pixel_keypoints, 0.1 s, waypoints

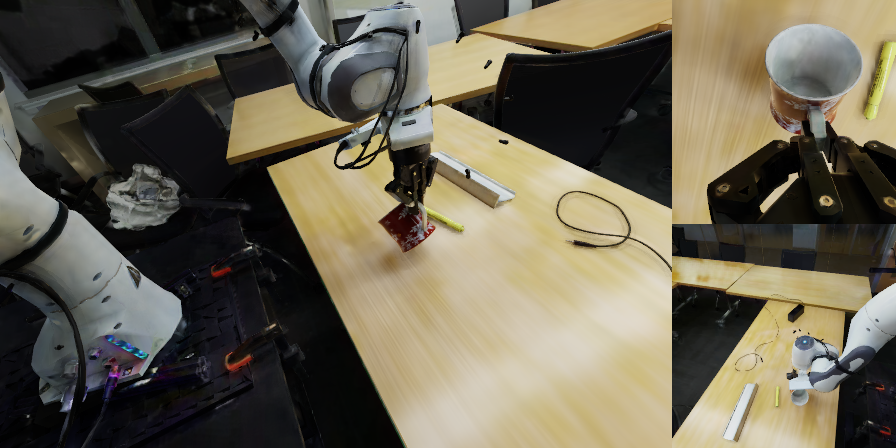R 163 -36 631, 24 76 61, 73 -55 40, 13. Camera 558, -17 -73 -67

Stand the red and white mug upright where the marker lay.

R590406481574478520580470513
